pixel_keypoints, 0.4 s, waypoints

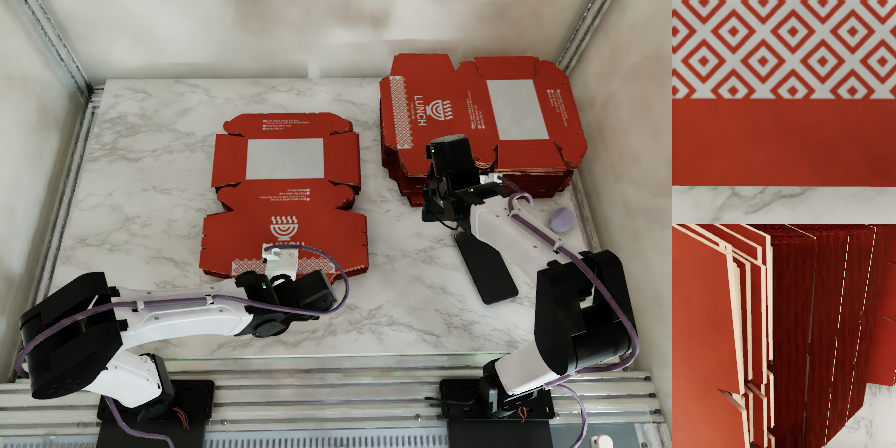R 195 -88 1000, -3 -25 97, 0 97 25, 91. L -99 131 951, -2 -6 100, 100 1 2, 93. Camera 967, 2 -46 -89

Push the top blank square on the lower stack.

R612440506600380504597467506 L442623499480601499417601499
